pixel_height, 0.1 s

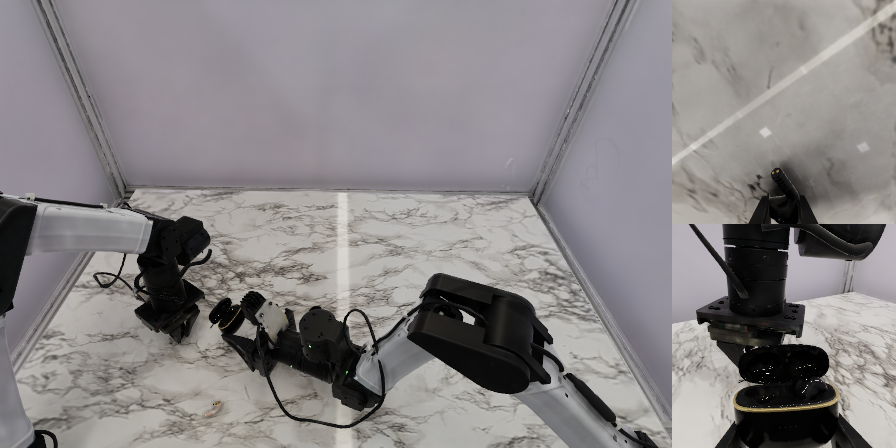R -164 604 415, -90 6 43, 42 -3 90, 52. L -284 658 435, 0 100 -9, 59 7 80, 17. Camera 673, 1 66 75, 100 -2 0

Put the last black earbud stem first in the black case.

R238326069500500500489 L181306085492492465498
